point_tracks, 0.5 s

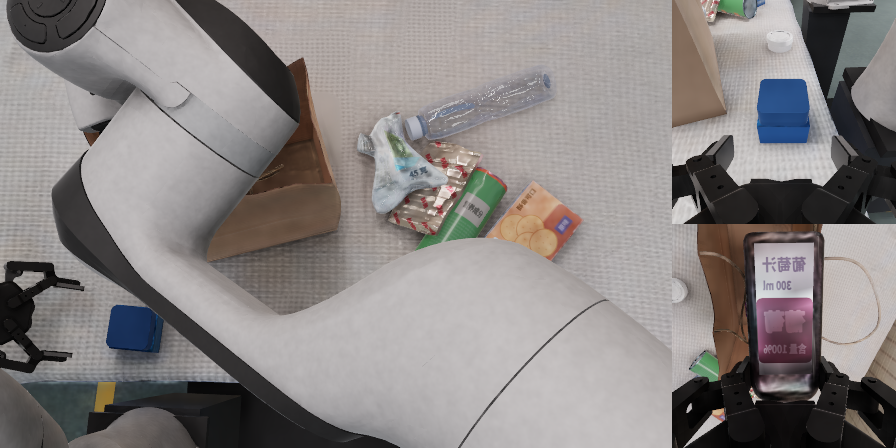R -105 -122 698, 16 2 99, -25 -97 6, 54. L -367 135 932, 82 20 54, -10 97 -20, 85. Camera 1010, 0 -21 -98
0: (192.4, 79.7, 0.579)
1: (243.5, 140.7, 0.695)
2: (226.4, 72.9, 0.700)
10: (-23.1, 309.8, 0.867)
11: (65.3, 359.3, 0.921)
12: (79.1, 283.7, 0.943)

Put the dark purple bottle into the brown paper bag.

0: (238.7, 130.9, 0.715)
1: (261.6, 161.5, 0.834)
2: (255.1, 135.0, 0.835)
10: (-23.1, 309.8, 0.867)
11: (65.3, 359.4, 0.921)
12: (79.2, 283.7, 0.943)
